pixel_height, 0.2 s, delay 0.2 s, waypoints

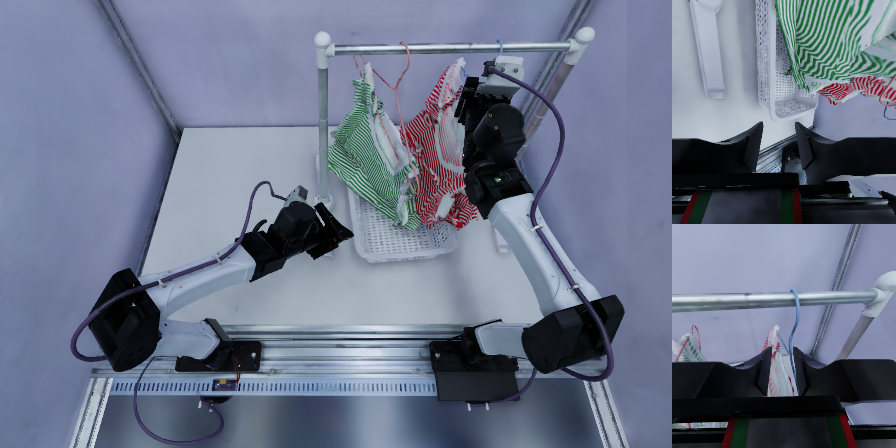R 276 495 601, 19 -17 97, 98 -5 -21, 34. L -6 784 424, 55 57 61, 67 -74 9, 51. Camera 951, -2 86 51, 100 2 0

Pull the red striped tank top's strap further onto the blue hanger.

R492100493501502500527 L340237169500500499501
